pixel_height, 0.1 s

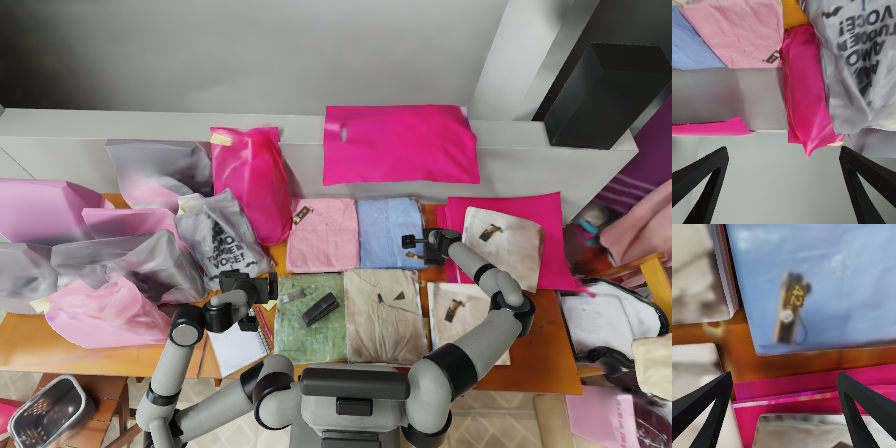R 315 1153 592, 1 99 12, 7 -12 99, 83. L -208 864 388, 5 62 78, -100 2 4, 89. Camera 1246, -1 85 53, 100 1 0

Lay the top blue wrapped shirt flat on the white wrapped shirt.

R423252095499497500502
